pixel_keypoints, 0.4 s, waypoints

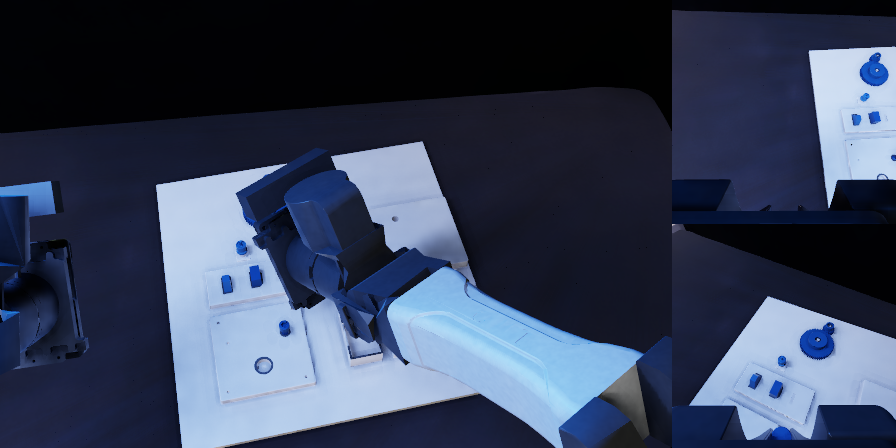R -51 53 825, -48 -18 86, 80 -49 35, 13. L -258 106 698, -10 -6 99, 99 -13 10, 23. Camera 823, 0 -58 -82

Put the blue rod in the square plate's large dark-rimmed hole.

R473672472410644474423627470 L187720501251664501200673500
